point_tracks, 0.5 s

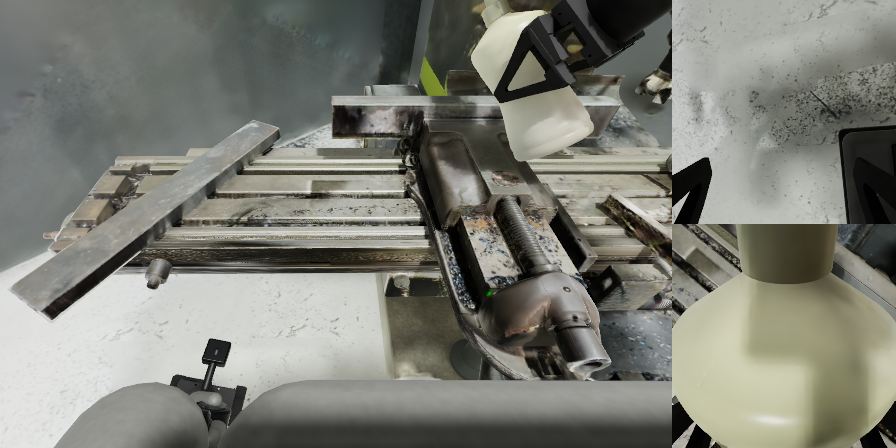R 219 -165 387, -36 30 88, 76 -45 47, 81. L -251 342 670, -17 26 95, 97 23 10, 89. Base. Camera 362, 1 -69 -72
0: (646.5, -13.6, 0.281)
1: (501.4, 94.0, 0.363)
2: (544.3, 71.8, 0.410)
10: (198.3, 409.2, 0.556)
11: (238.8, 398.0, 0.676)
12: (184.4, 388.3, 0.665)
base: (0.000, 0.000, 0.000)

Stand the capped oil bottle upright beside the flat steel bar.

0: (511.8, 30.4, 0.298)
1: (395.0, 98.4, 0.375)
2: (420.3, 82.0, 0.409)
10: (198.4, 409.2, 0.557)
11: (238.9, 398.1, 0.676)
12: (184.4, 388.4, 0.665)
